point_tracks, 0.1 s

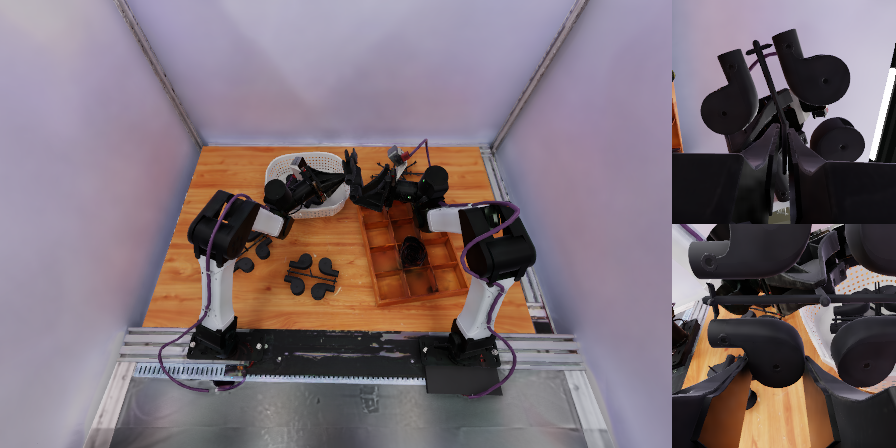R 64 -79 813, -99 -15 4, 13 -62 77, 40. L 15 -134 824, 82 -57 6, -30 -52 -80, 4. Camera 853, -2 -51 -86
0: (402.4, 201.9, 0.808)
1: (358.5, 201.5, 0.789)
2: (359.9, 189.7, 0.836)
10: (305.9, 200.3, 0.816)
11: (340.0, 173.5, 0.814)
12: (342.4, 179.0, 0.833)

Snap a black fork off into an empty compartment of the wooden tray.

0: (402.6, 205.7, 0.816)
1: (359.5, 202.8, 0.813)
2: (359.8, 199.0, 0.829)
10: (305.6, 200.1, 0.817)
11: (339.1, 172.8, 0.818)
12: (341.2, 177.5, 0.833)
